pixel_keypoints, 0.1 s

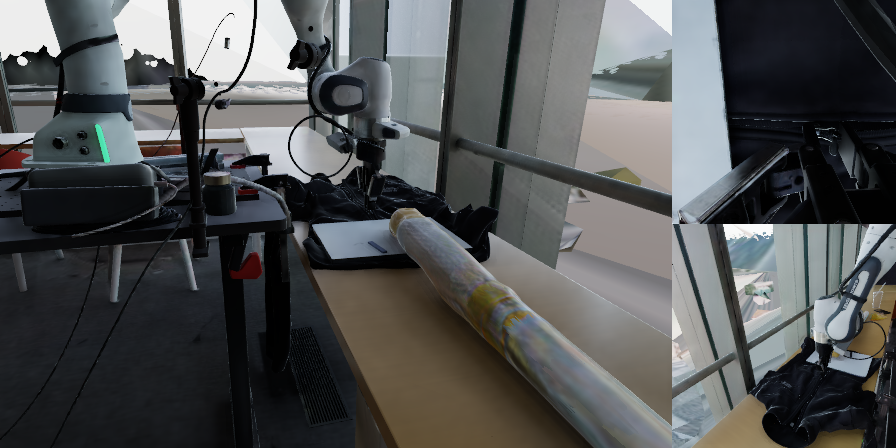R 86 -51 1125, -1 95 32, -25 -32 92, 20. Camera 357, 1 -95 -32

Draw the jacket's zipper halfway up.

R529395535529464543527461526
